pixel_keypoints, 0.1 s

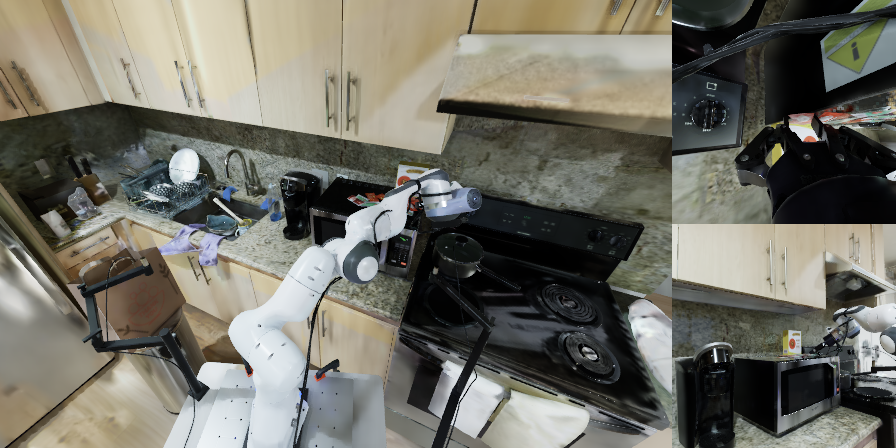R 387 -85 1258, -20 -1 98, -98 7 -20, 45. Camera 956, 0 -82 -57

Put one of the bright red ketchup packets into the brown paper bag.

R600470503588473499583473506
